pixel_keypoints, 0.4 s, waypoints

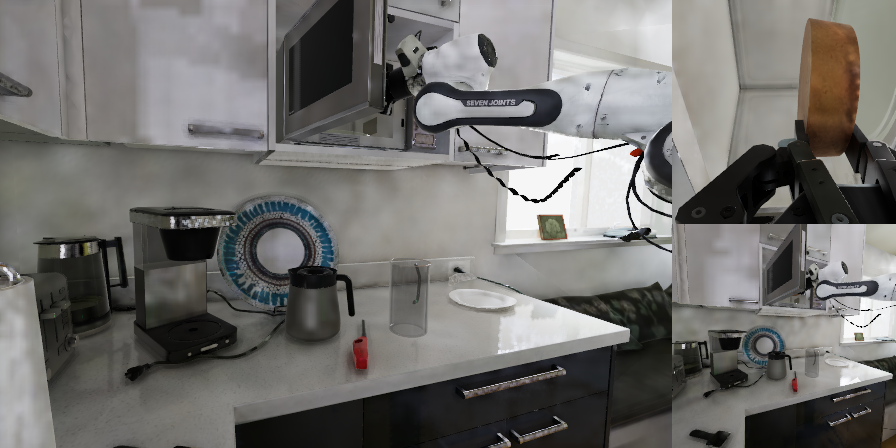R 80 -353 905, -65 -2 76, 0 100 3, 31. Camera 376, 1 -100 -8

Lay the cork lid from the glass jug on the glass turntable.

R548320541517331538517341537
